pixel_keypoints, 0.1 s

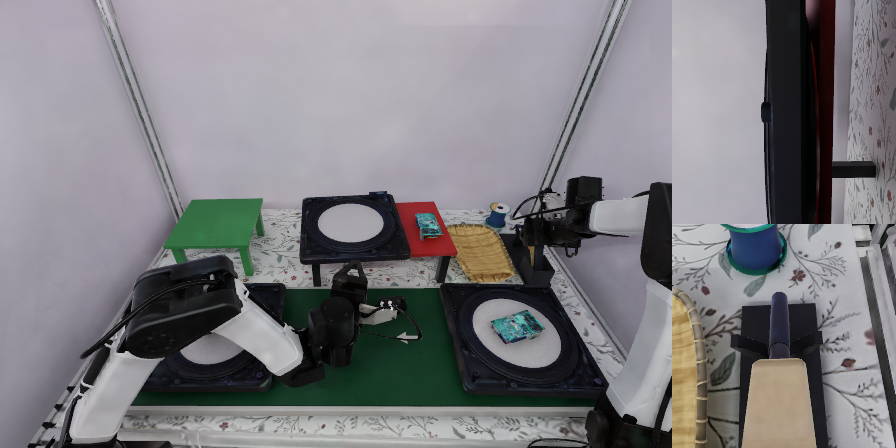R 519 32 881, 7 16 98, 100 3 -7, 69. L 41 112 729, 22 -60 77, 0 79 61, 64. Camera 667, -2 -80 -60

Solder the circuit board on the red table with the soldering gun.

R727507501682516501715517502 L507647500518599503520555497
